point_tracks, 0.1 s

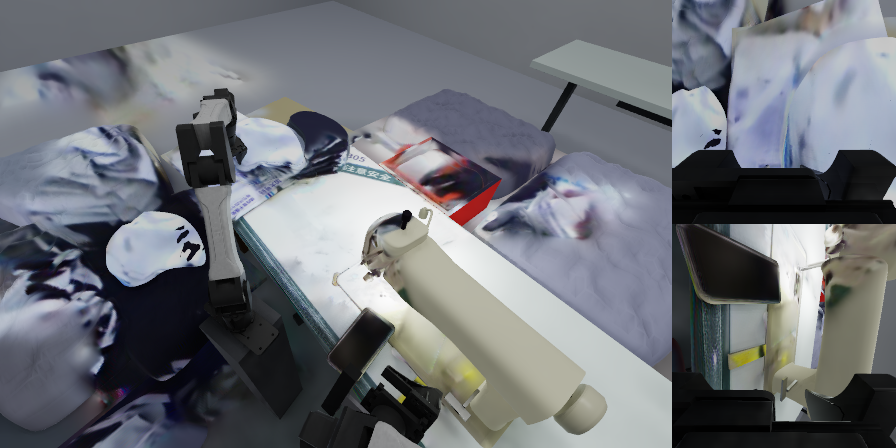R 162 328 553, 51 -12 85, 41 -84 -36, 73. L -342 -194 1031, -33 32 89, 72 -52 46, 47. Camera 922, 1 -65 -76
0: (405.3, 460.0, 0.451)
1: (414.2, 424.5, 0.570)
2: (440.8, 391.8, 0.536)
10: (234.3, 145.6, 0.925)
11: (241.5, 161.1, 1.047)
12: (223.9, 169.8, 1.016)

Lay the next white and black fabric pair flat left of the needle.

0: (405.3, 460.1, 0.451)
1: (414.0, 424.8, 0.570)
2: (441.1, 391.6, 0.536)
10: (234.4, 147.5, 0.930)
11: (239.8, 163.7, 1.049)
12: (226.1, 170.4, 1.025)
